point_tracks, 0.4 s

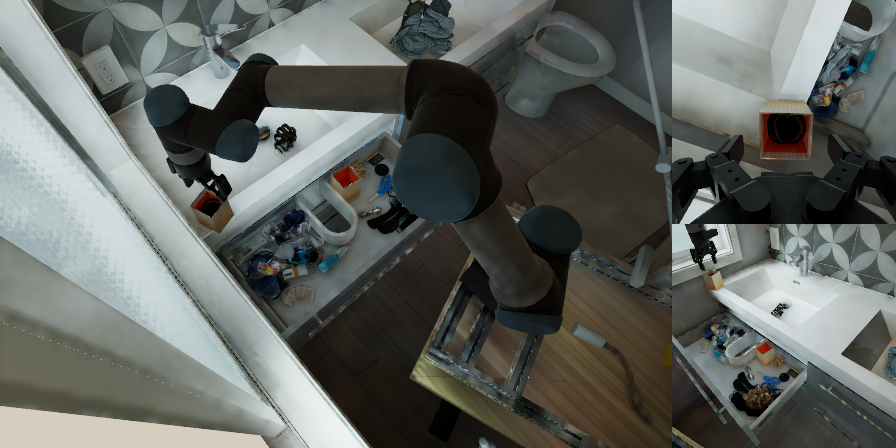R -301 -77 998, -2 46 89, 89 41 -19, 85. Camera 983, 2 -45 -89
0: (192.1, 160.6, 0.891)
1: (187.6, 182.0, 1.008)
2: (225.3, 200.1, 0.988)

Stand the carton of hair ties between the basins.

0: (191.2, 162.4, 0.893)
1: (187.2, 183.7, 1.010)
2: (224.8, 201.6, 0.990)
